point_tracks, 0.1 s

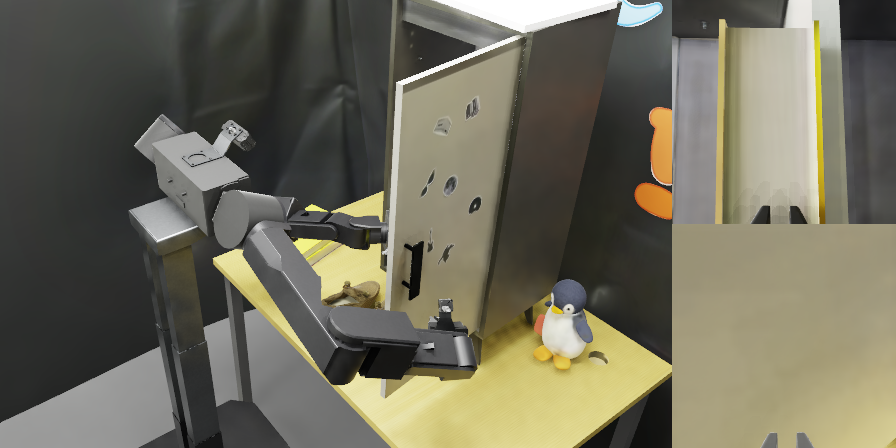R 216 215 1515, -10 -38 92, 99 -6 9, 7. L 220 23 1803, 99 0 12, -6 84 54, 7. Camera 1394, 0 -83 -56
0: (447.5, 351.4, 1.405)
1: (427.8, 321.8, 1.514)
2: (439.7, 321.0, 1.516)
10: (374.6, 232.9, 1.788)
11: (418.9, 237.0, 1.810)
12: (420.2, 228.4, 1.796)

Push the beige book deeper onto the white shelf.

0: (447.5, 351.5, 1.405)
1: (428.0, 321.8, 1.514)
2: (439.4, 321.0, 1.516)
10: (383.3, 228.1, 1.805)
11: (426.8, 231.1, 1.829)
12: (428.2, 222.7, 1.814)
